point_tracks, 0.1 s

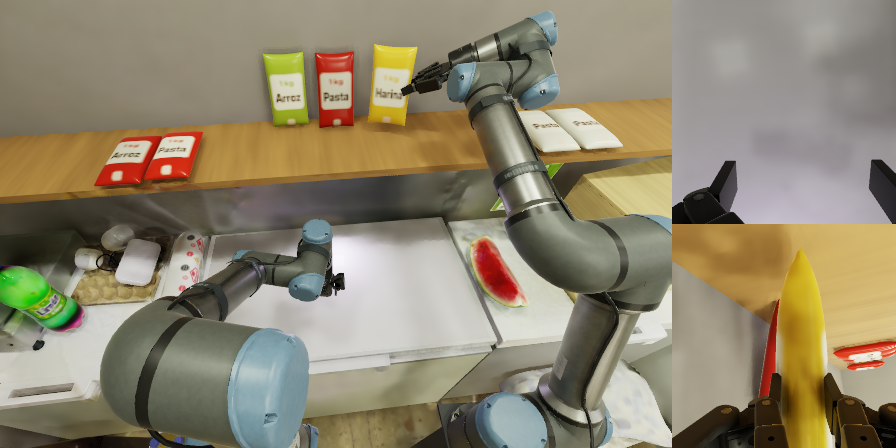R 184 -355 801, -86 20 47, -23 67 -71, 28. L -47 220 991, 0 66 75, -100 -6 5, 87. Camera 973, 0 -66 -75
0: (454.1, 68.0, 0.745)
1: (406.9, 85.1, 0.818)
2: (405.7, 91.6, 0.784)
10: (320.1, 272.0, 0.901)
11: (305.1, 291.0, 0.993)
12: (338.1, 293.4, 0.988)

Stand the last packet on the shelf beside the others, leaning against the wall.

0: (449.1, 68.1, 0.768)
1: (403.2, 86.9, 0.830)
2: (402.7, 89.3, 0.816)
10: (320.1, 272.0, 0.900)
11: (305.2, 291.0, 0.993)
12: (338.1, 293.3, 0.988)
